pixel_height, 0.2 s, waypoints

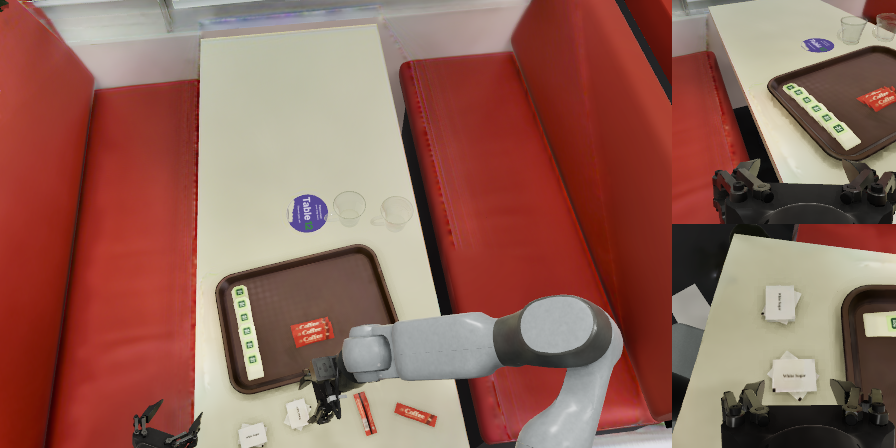R -81 1236 263, -42 90 -11, -29 -1 96, 71. L -334 1183 244, 23 59 78, 96 1 -29, 89. Camera 1308, -1 87 50, 100 1 0

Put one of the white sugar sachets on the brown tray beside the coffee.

R307406070501500500501
